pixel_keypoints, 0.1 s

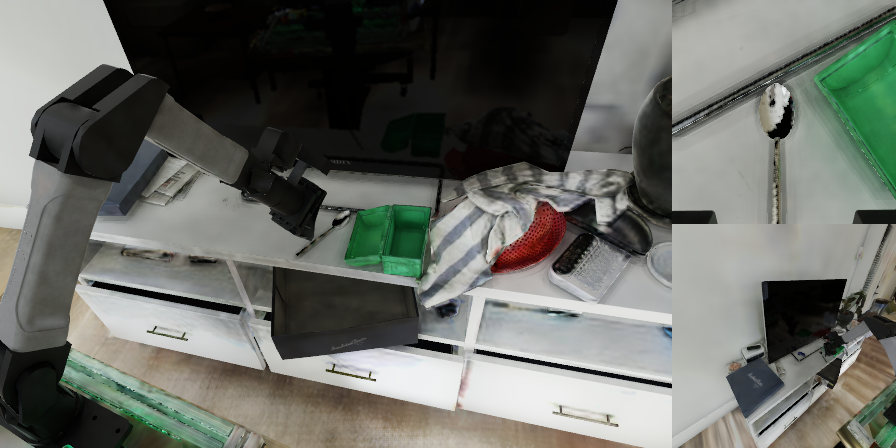R -63 21 907, 48 28 83, 71 44 -56, 23. Camera 700, -11 -70 -71

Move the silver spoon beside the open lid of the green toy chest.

R422468452454490456466502459
